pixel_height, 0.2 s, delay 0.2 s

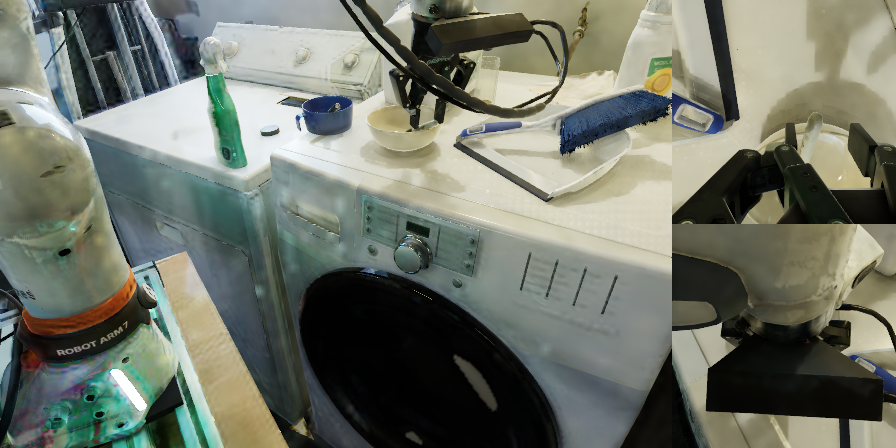R 131 278 704, -4 99 14, -94 0 -34, 43. Camera 355, -4 56 83, 100 7 0

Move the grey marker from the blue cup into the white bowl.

R429084135500500500545
